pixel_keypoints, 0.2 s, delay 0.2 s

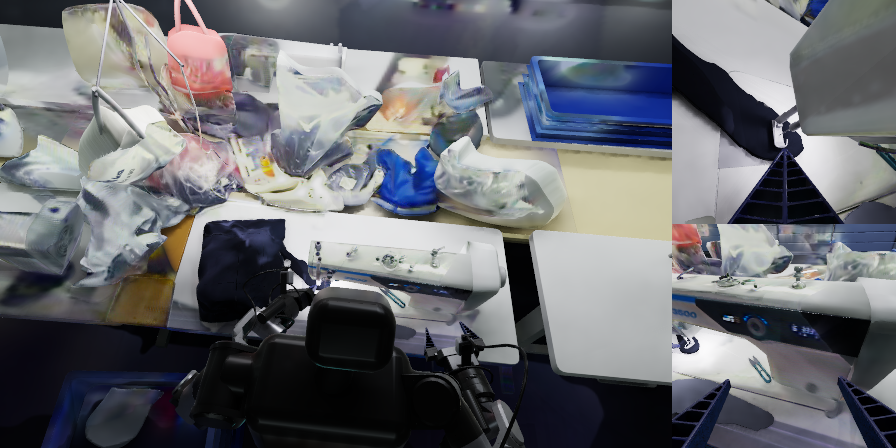R 317 303 1209, -19 -67 71, 98 -15 12, 103. L -75 220 1457, 49 -34 80, 82 -12 -55, 0. Camera 1401, 2 -52 -86

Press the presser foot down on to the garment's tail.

L461616504482591504478591504
